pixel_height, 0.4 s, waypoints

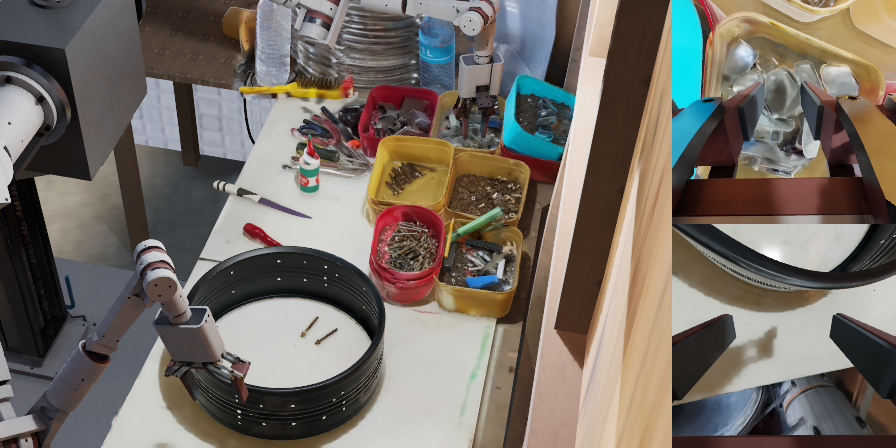R -186 1415 1100, 26 97 -6, 93 -26 -24, 78. L 300 1481 1874, 0 100 0, -99 0 -17, 33. Camera 1559, 0 68 73, 100 0 0

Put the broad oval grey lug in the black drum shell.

R221397144500500500500 L474129084500500501468
